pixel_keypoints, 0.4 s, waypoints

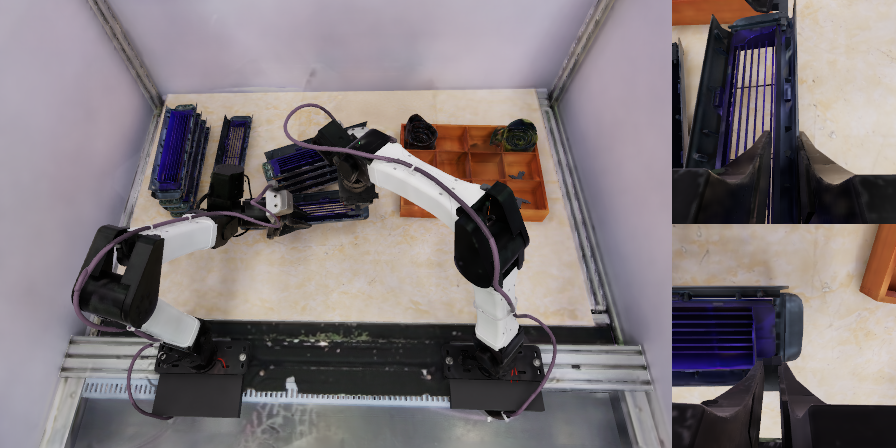R 46 -50 960, 4 7 100, 100 -9 -3, 11. L -67 -8 977, 96 1 26, 8 94 -33, 18. Camera 956, -6 -48 -88

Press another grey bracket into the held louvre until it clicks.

R521454498514466498525465499 L417495501470502504470490498
